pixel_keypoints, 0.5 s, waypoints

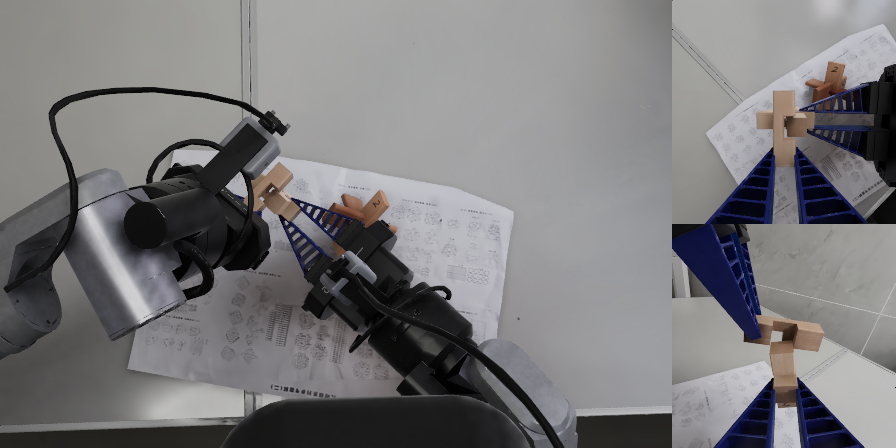R -49 -14 1032, -72 -65 23, 66 -75 -4, 19. L -91 -17 989, 32 -17 93, 75 65 -14, 19. Camera 1129, 0 -20 -98

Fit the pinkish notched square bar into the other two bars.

R536586500450489498462469502 L367500506424481506411462504
